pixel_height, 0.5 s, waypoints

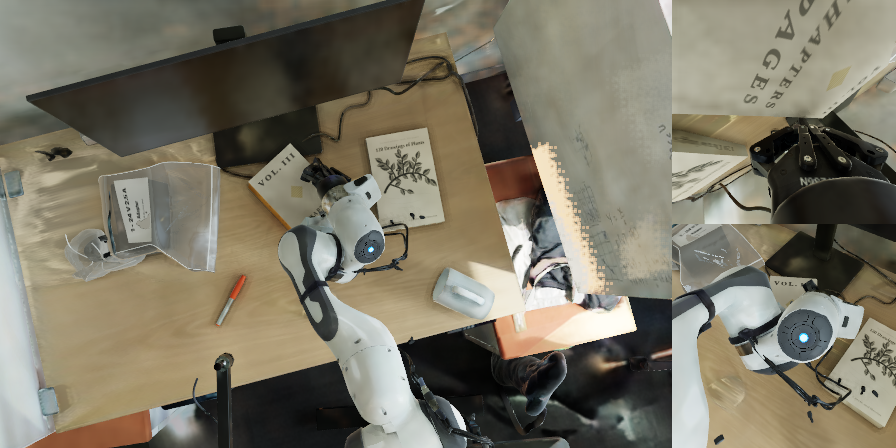R -57 1360 263, -34 71 62, -87 -49 9, 0. Camera 1408, -1 100 9, 100 1 0

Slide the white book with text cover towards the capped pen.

R294172042499483500500
